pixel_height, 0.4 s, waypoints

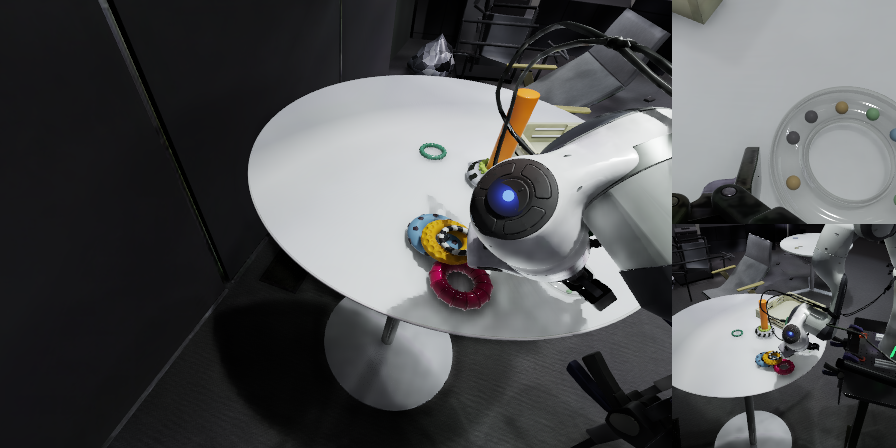R 367 419 302, 65 70 30, 43 -2 -90, 88. Camera 439, 1 72 69, 100 -1 0

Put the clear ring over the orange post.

R569273007502503501500
